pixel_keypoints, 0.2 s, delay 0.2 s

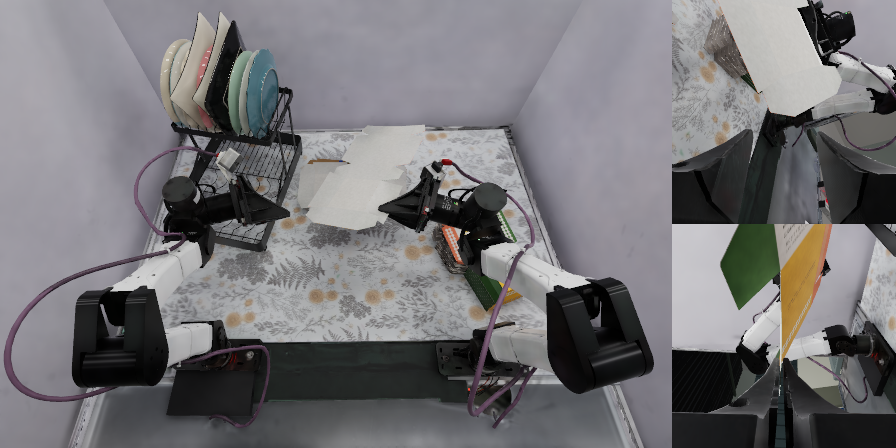R 99 -34 684, -95 -29 13, -4 52 85, 2. L -112 -29 714, 96 -25 11, 10 -4 -99, 52. Camera 849, -2 -52 -86

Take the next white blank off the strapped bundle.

R616509482556489468555495462 L394492498450474495452475487
